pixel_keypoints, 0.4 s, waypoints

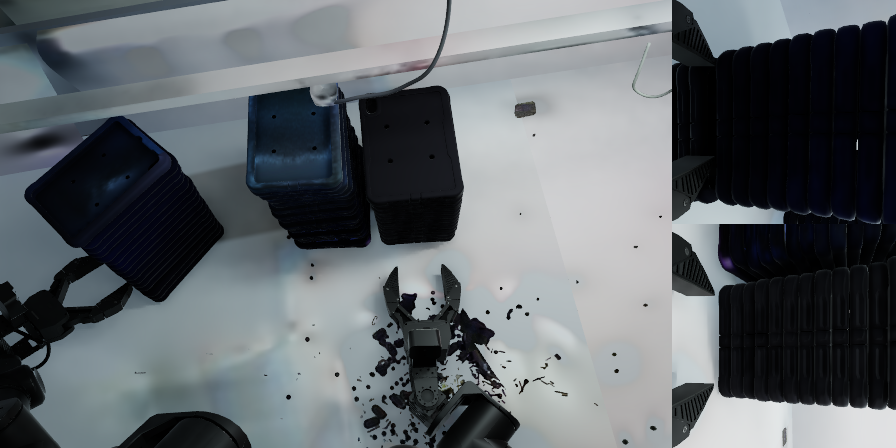R 160 86 966, 1 -81 59, 99 -6 -10, 82. L -435 93 1007, 64 -53 56, 76 57 -33, 84. Camera 960, -12 -38 -92

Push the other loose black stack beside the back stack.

R589653500558569500609564501 L240604512310576510282532509
